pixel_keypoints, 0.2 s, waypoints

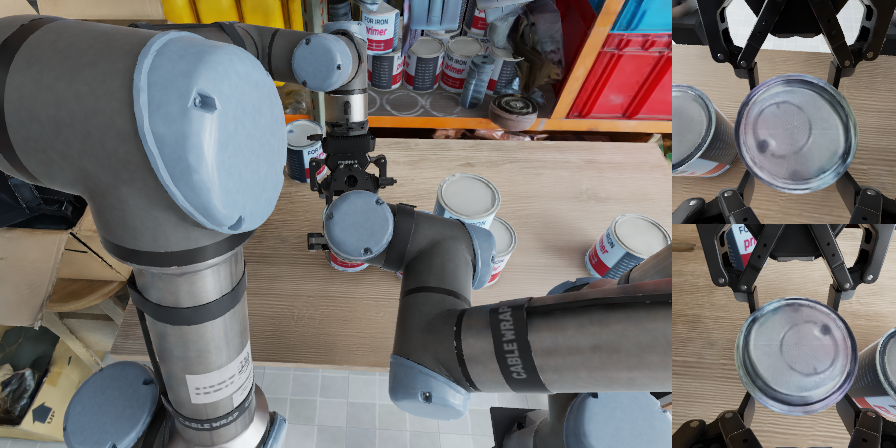R 27 36 761, 1 12 99, 100 -4 -1, 77. L 25 -29 810, 4 92 39, -100 4 0, 77. Camera 754, -3 -60 -80

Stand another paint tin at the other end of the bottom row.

R520526514496531515546534508 L524397508499487508546489502
